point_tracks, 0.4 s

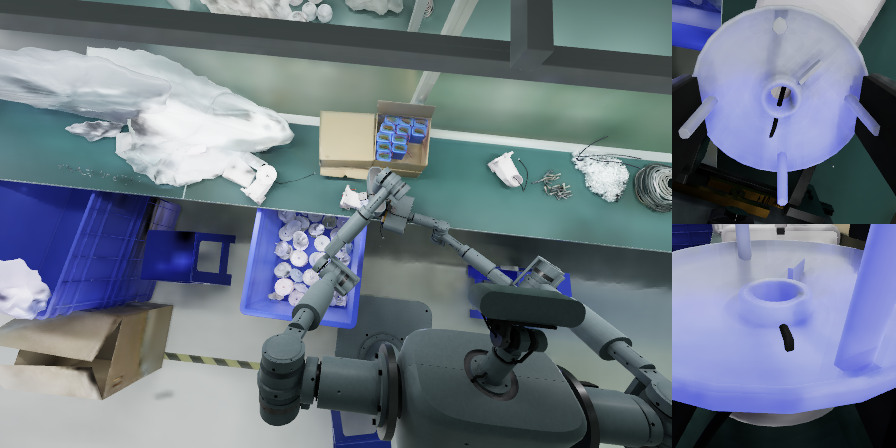R 132 -81 1150, -91 -29 28, 35 -92 16, 56. L 139 -87 1099, 1 18 98, -6 -98 18, 71. Camera 1560, 0 -17 -99
0: (395.6, 212.7, 1.116)
1: (364.6, 213.0, 1.144)
2: (370.6, 196.3, 1.156)
10: (374.9, 193.6, 0.981)
11: (370.0, 191.2, 1.107)
12: (371.9, 213.3, 1.091)

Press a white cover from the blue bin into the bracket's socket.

0: (395.7, 212.8, 1.116)
1: (366.2, 208.7, 1.147)
2: (369.1, 200.7, 1.153)
10: (375.1, 193.9, 0.984)
11: (370.1, 192.7, 1.109)
12: (371.7, 212.1, 1.095)
